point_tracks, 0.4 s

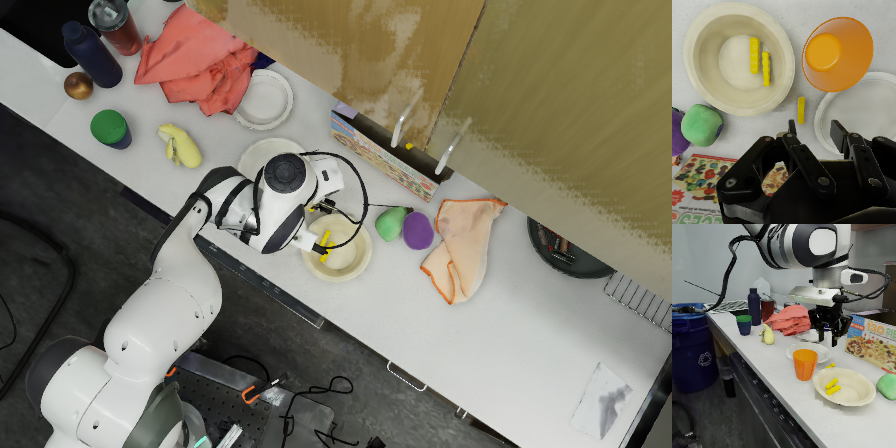R -63 -52 1385, 6 9 99, -90 -42 9, 45. Camera 1460, 0 -20 -98
0: (300.5, 192.3, 1.265)
1: (320.5, 206.2, 1.382)
2: (293.6, 193.5, 1.388)

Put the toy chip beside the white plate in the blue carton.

0: (304.4, 184.5, 1.263)
1: (325.0, 198.3, 1.379)
2: (298.0, 186.3, 1.385)
